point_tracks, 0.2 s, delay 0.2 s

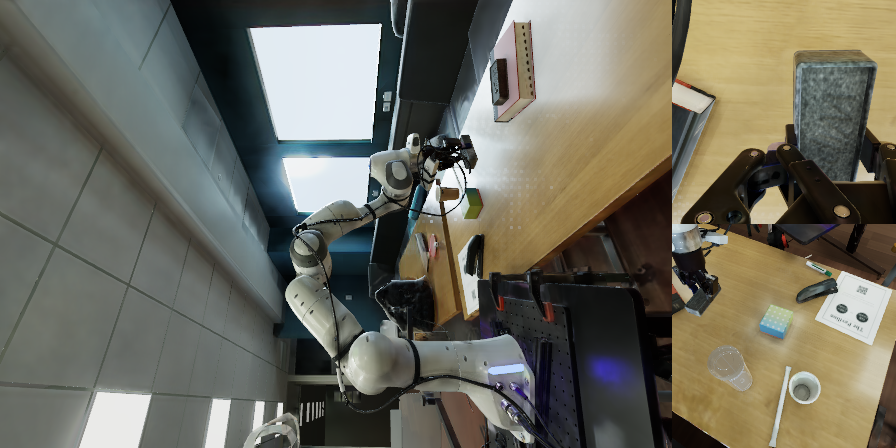R 457 -253 1143, 99 -15 4, 5 56 83, 49. Camera 514, -100 1 4
0: (432.9, 156.8, 1.138)
1: (469.0, 144.4, 1.114)
2: (463.5, 159.0, 1.171)

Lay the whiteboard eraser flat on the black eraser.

0: (430.6, 141.3, 1.103)
1: (466.7, 133.8, 1.092)
2: (464.1, 139.6, 1.118)
